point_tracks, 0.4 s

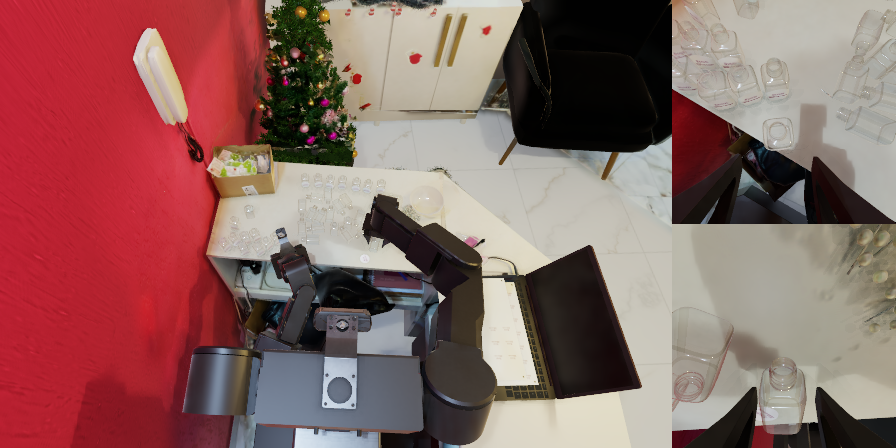R 128 59 1325, -8 66 74, 96 24 -10, 42. L -149 93 1241, -27 -18 94, 92 -34 20, 50. Camera 1211, 1 -48 -88
0: (382.4, 217.1, 1.236)
1: (366.7, 240.0, 1.329)
2: (385.5, 244.8, 1.322)
10: (293.5, 266.1, 1.128)
11: (297.3, 250.8, 1.248)
12: (275.4, 259.1, 1.234)

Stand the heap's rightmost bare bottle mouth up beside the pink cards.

0: (382.1, 215.0, 1.243)
1: (368.7, 239.2, 1.333)
2: (383.9, 243.1, 1.327)
10: (293.2, 265.8, 1.128)
11: (297.2, 250.7, 1.248)
12: (275.1, 258.9, 1.234)
